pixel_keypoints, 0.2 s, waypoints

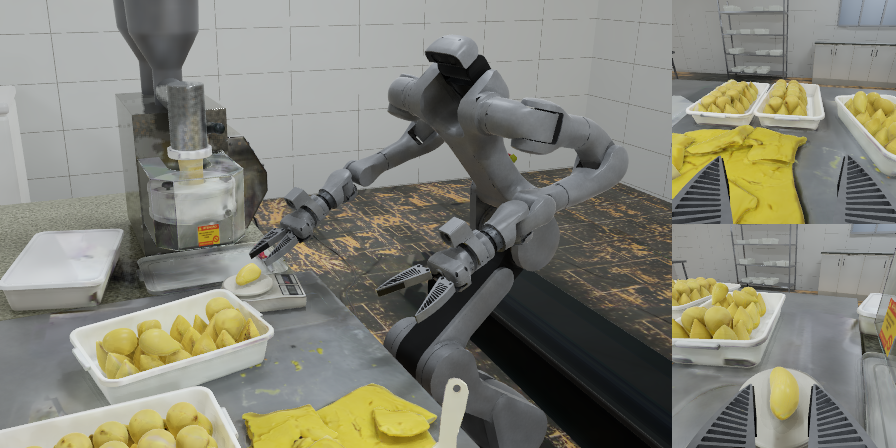R -203 89 1937, -66 61 -44, -68 -25 69, 58. L 130 163 1458, -79 50 -35, -54 -30 79, 119. Base. Camera 865, 0 -94 -34

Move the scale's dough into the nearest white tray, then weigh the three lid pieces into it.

R452517497431564495413551498 L606573500 B500500500
